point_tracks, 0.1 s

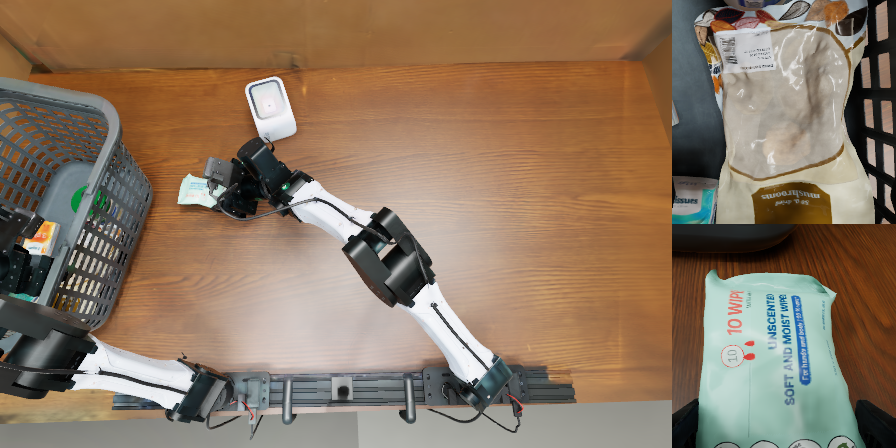R -256 -69 932, -82 5 57, 15 -94 30, 74. L -534 71 770, 20 5 98, 95 24 -21, 98. Camera 902, 0 -31 -95
0: (259.3, 187.4, 0.864)
1: (215.4, 212.5, 0.918)
2: (225.3, 173.6, 0.946)
10: (-24.2, 266.1, 0.652)
11: (70.4, 271.3, 0.757)
12: (18.6, 254.7, 0.782)

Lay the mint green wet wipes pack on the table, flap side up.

0: (261.2, 194.9, 0.886)
1: (218.4, 225.1, 0.939)
2: (230.5, 177.5, 0.976)
10: (-26.0, 265.7, 0.651)
11: (69.0, 270.8, 0.756)
12: (16.6, 253.6, 0.780)
